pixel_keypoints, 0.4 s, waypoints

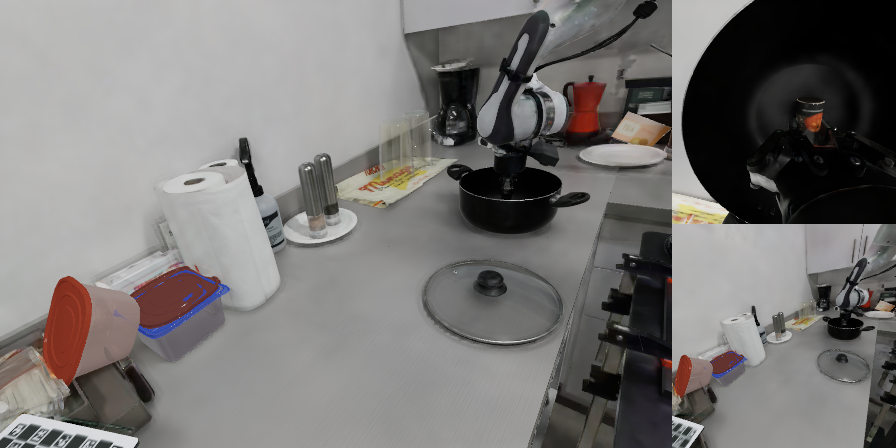R 463 -41 961, 14 88 45, -42 46 -78, 40. Camera 483, -14 -88 -45

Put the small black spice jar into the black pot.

R671414498669468506667487489
